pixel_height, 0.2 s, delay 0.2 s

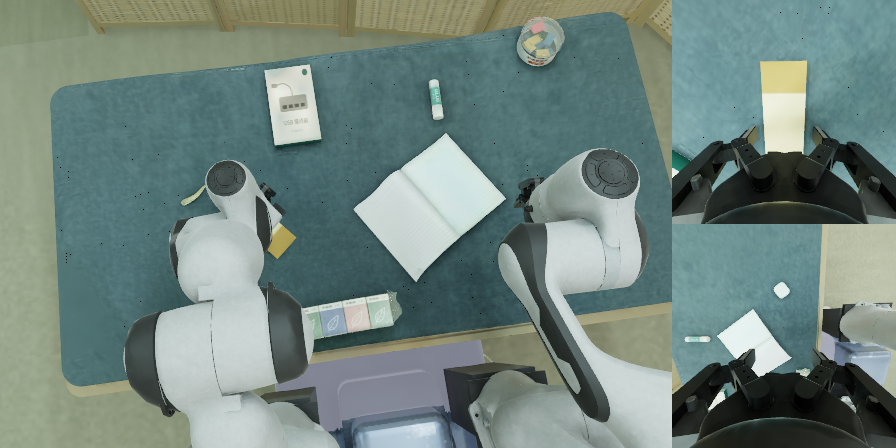R 336 1012 203, -1 100 -2, 9 -2 -100, 85. L -191 1293 286, 0 100 0, -66 0 -75, 85. Camera 1314, 0 98 21, 100 0 0

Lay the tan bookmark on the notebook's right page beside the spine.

L253219012500500500500
